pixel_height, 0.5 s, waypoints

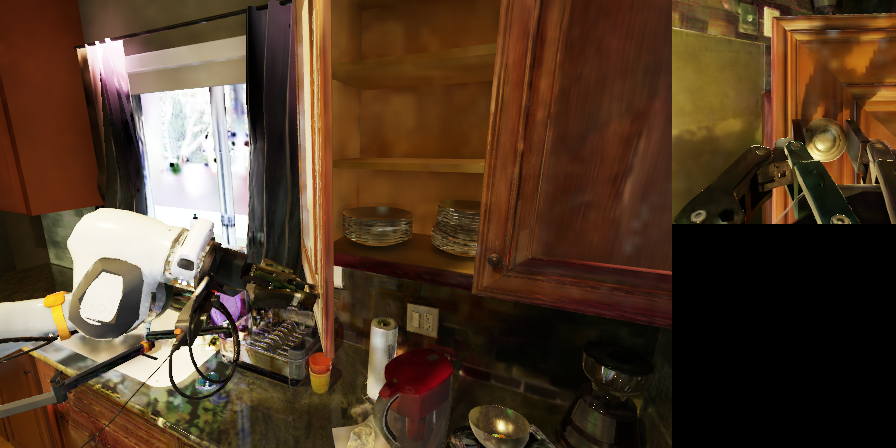R -46 238 497, 93 35 11, -12 0 99, 31. Camera 835, 0 23 97, 100 0 0

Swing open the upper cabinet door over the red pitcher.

R254293595500522499469
